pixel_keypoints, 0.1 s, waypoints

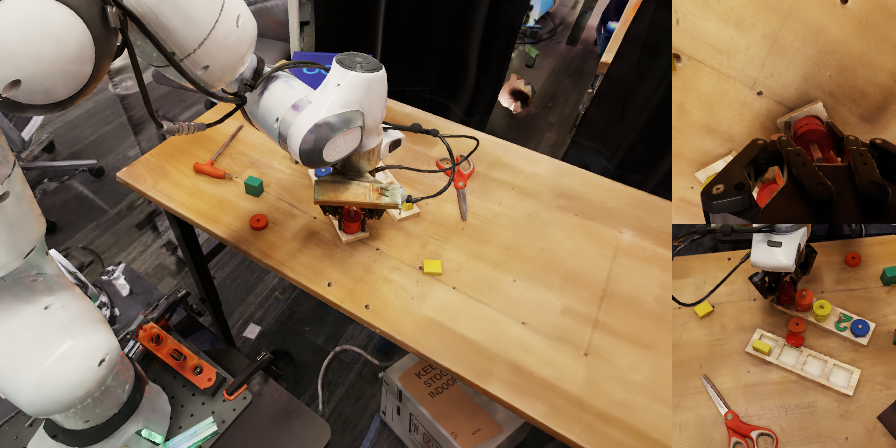R 31 1 901, 1 67 74, -99 -7 8, 36. Camera 698, 0 -67 -75

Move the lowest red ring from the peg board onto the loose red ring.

R512445472517516476506515473
